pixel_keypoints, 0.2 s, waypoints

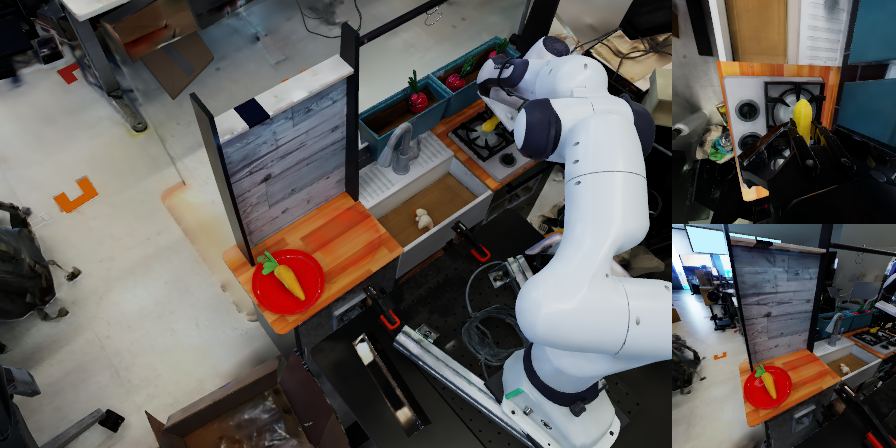R 445 -286 1599, -15 33 93, -58 -79 18, 28. Camera 1414, 0 -52 -85

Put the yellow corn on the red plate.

R677317494660355496656347493
